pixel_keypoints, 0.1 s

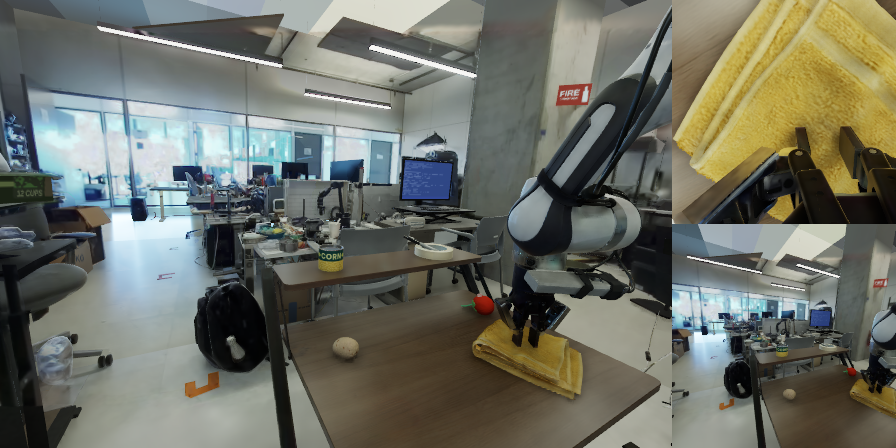R 404 248 578, -2 99 17, -100 -3 7, 29. Camera 367, 3 -98 -18

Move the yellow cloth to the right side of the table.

R697591496706672495670668498
